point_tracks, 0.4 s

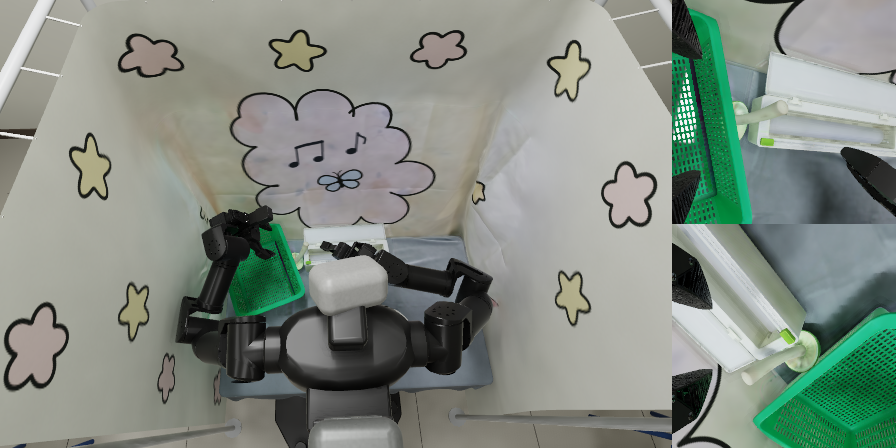R -26 101 1358, -44 -2 90, -74 -55 -38, 52. L -224 69 1339, 48 30 82, 20 87 -44, 92. Camera 1447, 1 -45 -89
0: (344.0, 254.5, 1.251)
1: (336.2, 256.5, 1.372)
2: (321.5, 246.1, 1.345)
10: (252.3, 233.6, 1.241)
11: (276.4, 256.9, 1.315)
12: (272.3, 229.4, 1.364)

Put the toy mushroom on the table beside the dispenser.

0: (334.8, 259.8, 1.272)
1: (328.5, 255.5, 1.395)
2: (311.9, 251.1, 1.361)
10: (252.4, 233.5, 1.241)
11: (276.4, 257.0, 1.315)
12: (272.3, 229.3, 1.364)
